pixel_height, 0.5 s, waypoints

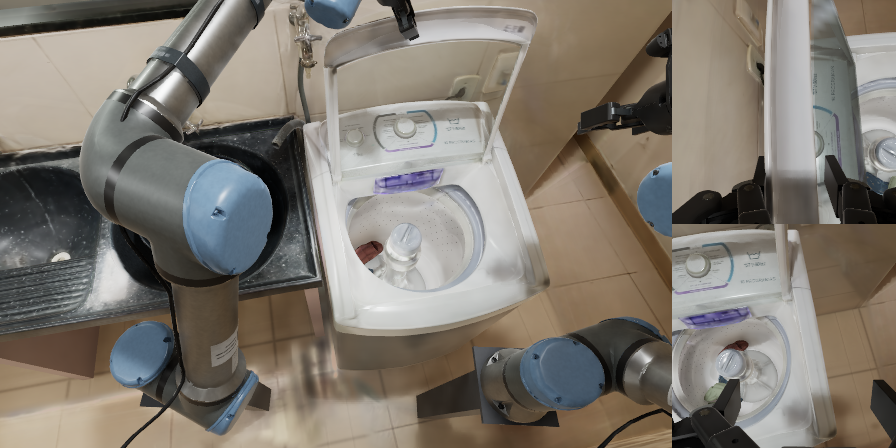R 462 490 456, 0 87 49, 100 1 -1, 88. L 154 487 742, 43 85 32, 16 28 -95, 40. Camera 925, -1 87 48, 100 1 0

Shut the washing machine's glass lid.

R606129435500500500501 L416033444504500501499
